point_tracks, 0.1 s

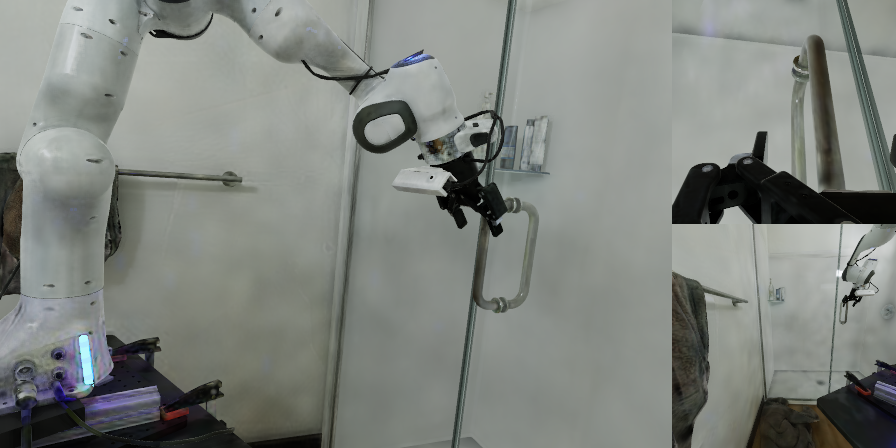R 277 13 832, 45 82 36, -44 -15 88, 88. Camera 517, 7 -99 -13
0: (458.5, 177.3, 0.789)
1: (502.2, 235.5, 0.785)
2: (460.7, 226.4, 0.880)

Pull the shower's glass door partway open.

0: (461.0, 176.3, 0.788)
1: (504.6, 234.5, 0.785)
2: (462.2, 225.3, 0.880)
